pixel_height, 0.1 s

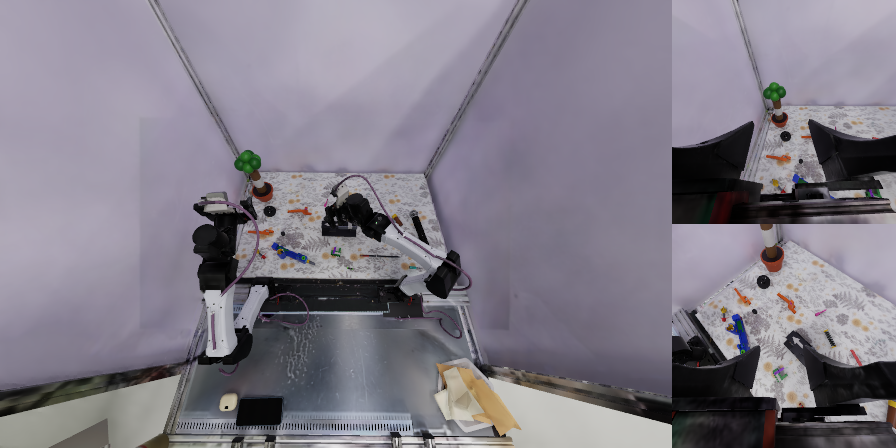R -18 701 456, -68 41 60, 69 10 72, 71. L -335 525 394, -13 -12 98, 99 6 13, 88. Camera 972, 0 87 50, 100 0 0

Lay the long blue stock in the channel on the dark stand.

R324218253503493497496
